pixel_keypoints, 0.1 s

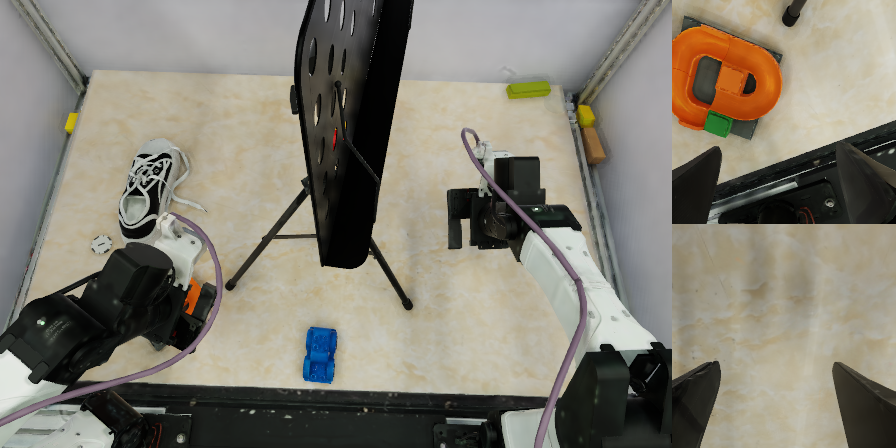R 256 20 860, -3 -8 100, 100 -3 2, 82. L -244 134 733, 18 -7 98, 91 39 -14, 83. Camera 884, 1 -42 -91

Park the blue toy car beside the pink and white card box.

R653559464599543470661542468 L294667496372658493315610499
